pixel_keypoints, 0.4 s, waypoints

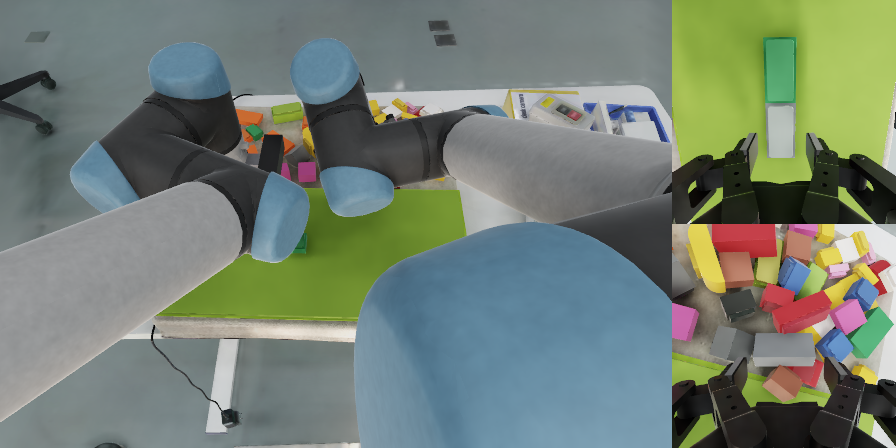R 50 -115 755, 22 20 95, 91 -39 -13, 68. L -147 3 684, 2 57 82, -4 82 -57, 44. Camera 625, -3 -57 -82

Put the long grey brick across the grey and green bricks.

R519372540508426534554394534 L391429500405526502411481498
